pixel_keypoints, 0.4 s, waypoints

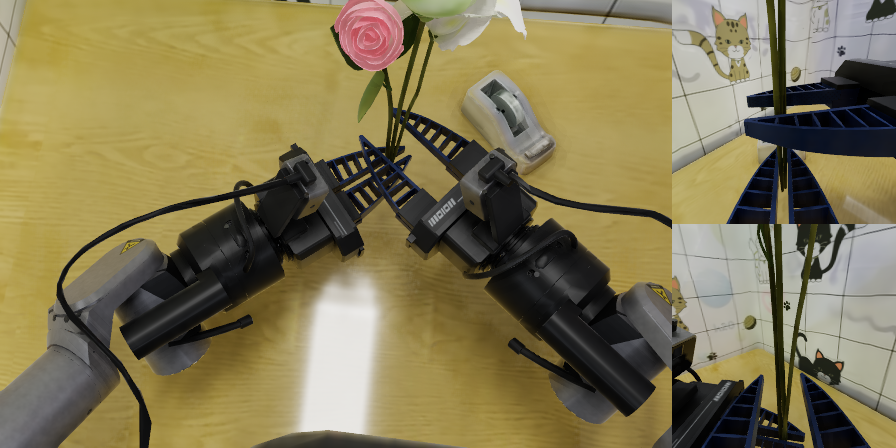R 46 -84 783, -70 -68 22, 72 -67 20, 36. L 60 -63 833, 85 -50 17, 53 80 -28, 7. Camera 920, 0 -30 -95

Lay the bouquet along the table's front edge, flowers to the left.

R632495506526382509567334507 L461493504563404507551382505
